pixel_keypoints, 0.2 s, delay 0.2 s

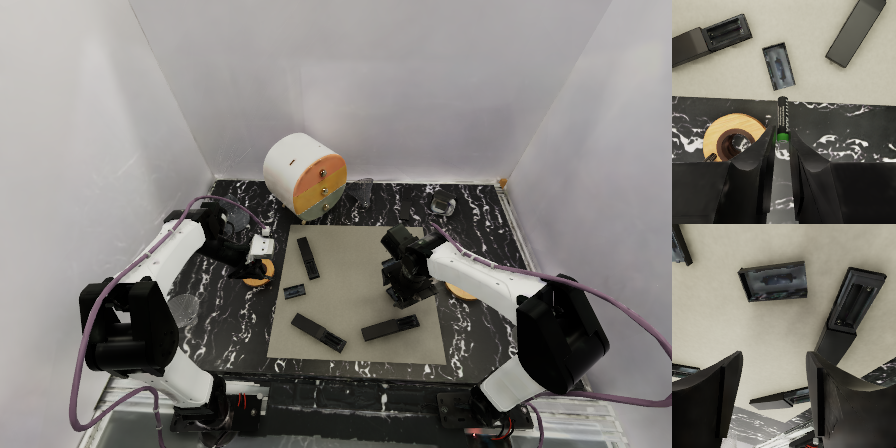R 158 185 786, 8 46 88, 39 80 -46, 56. L -197 131 773, 70 43 57, 1 79 -61, 9. Camera 817, -3 -62 -78

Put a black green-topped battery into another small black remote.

R565609490553615488566659467 L384550499426579499428570492
